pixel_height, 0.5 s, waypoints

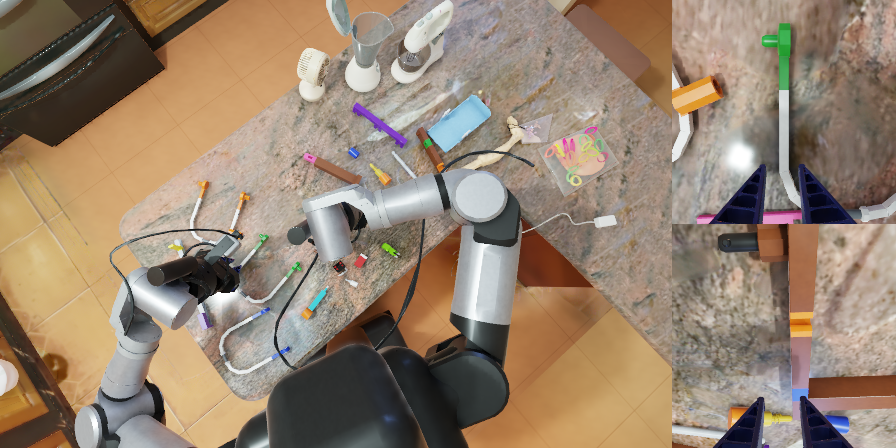R 36 886 206, 16 94 29, -88 0 48, 24. L -259 896 50, 25 92 29, 77 0 -64, 23. Camera 960, 0 99 17, 100 0 0

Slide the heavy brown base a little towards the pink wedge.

R344204077501497500501 L236264064500500500499
